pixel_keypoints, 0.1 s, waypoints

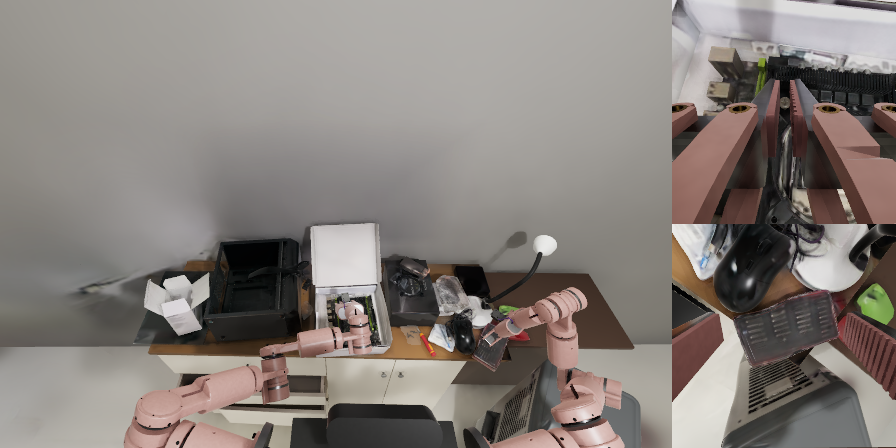R 529 359 1104, 3 44 90, 78 -57 25, 81. L 27 312 1279, -12 10 99, 98 -14 13, 7. Camera 1201, -1 -69 -72

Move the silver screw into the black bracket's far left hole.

R672651500 L513626501509619500506620501
